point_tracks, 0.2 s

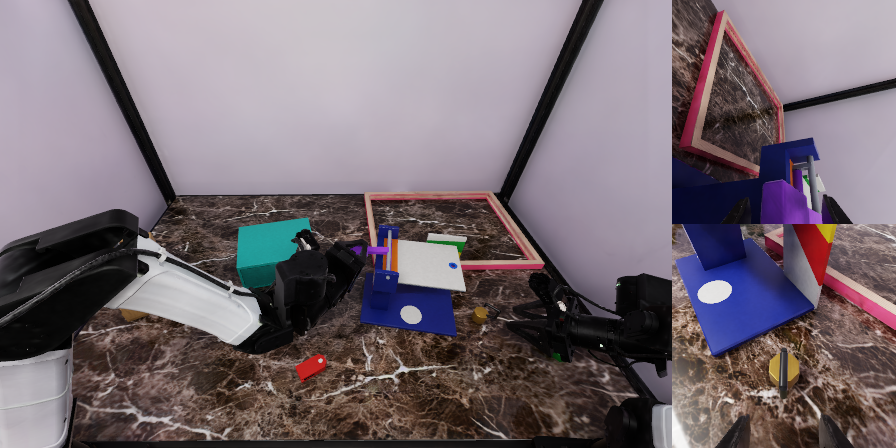R 360 188 576, -64 4 77, 66 -49 57, 40. L 45 57 585, 55 -45 70, 27 -70 -66, 42. Camera 581, -1 -76 -65
0: (597.5, 333.5, 0.483)
1: (512.4, 328.9, 0.559)
2: (521.6, 308.5, 0.593)
10: (323.7, 288.2, 0.500)
11: (363.3, 242.1, 0.564)
12: (353.4, 261.5, 0.605)

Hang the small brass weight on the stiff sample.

0: (594.0, 333.5, 0.486)
1: (509.8, 328.8, 0.562)
2: (519.1, 308.7, 0.596)
